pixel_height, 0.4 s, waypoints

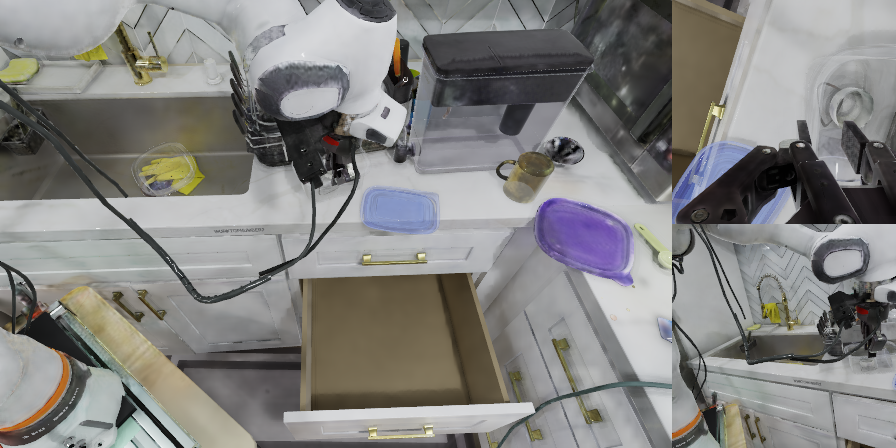R -5 480 493, -11 97 23, -37 -25 89, 29. Camera 569, 0 79 61, 100 0 0

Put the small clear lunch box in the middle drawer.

R334186046500501498499
